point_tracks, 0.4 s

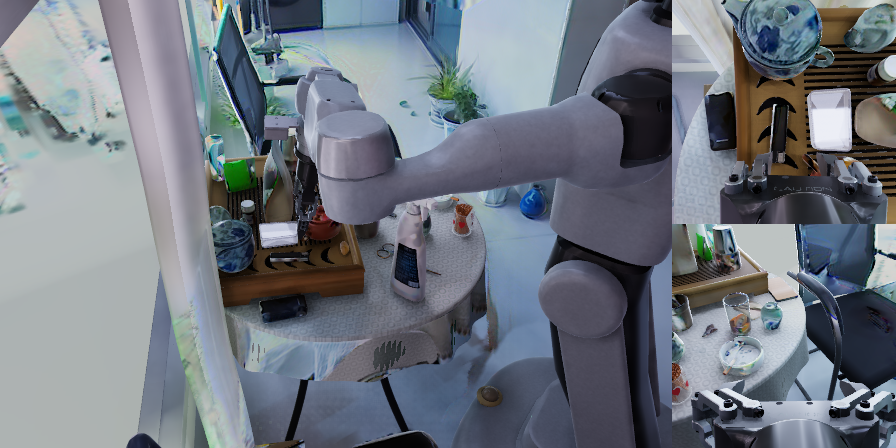R 441 -202 1445, -76 31 57, 34 -56 75, 101. L -73 7 1208, -17 77 62, -10 -64 76, 49. Camera 867, -1 -80 -61
0: (568.7, 119.2, 1.376)
1: (516.9, 151.6, 1.399)
2: (522.4, 128.4, 1.490)
10: (308.1, 178.7, 1.134)
11: (298.8, 216.6, 1.234)
12: (300.9, 238.8, 1.181)

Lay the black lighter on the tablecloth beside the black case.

10: (298.7, 181.2, 1.118)
11: (293.9, 220.9, 1.216)
12: (294.1, 239.4, 1.173)
